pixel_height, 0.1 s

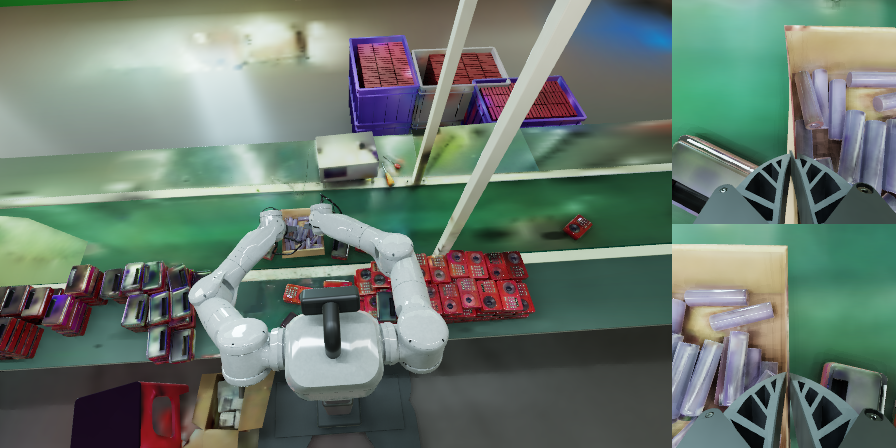R -77 1280 755, -4 92 39, 100 1 7, 2. L -252 1280 744, -4 91 42, 99 0 11, 8. Camera 1378, -1 85 52, 100 2 0

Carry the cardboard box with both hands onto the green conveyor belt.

R324233073499500499498 L282236073499500501493
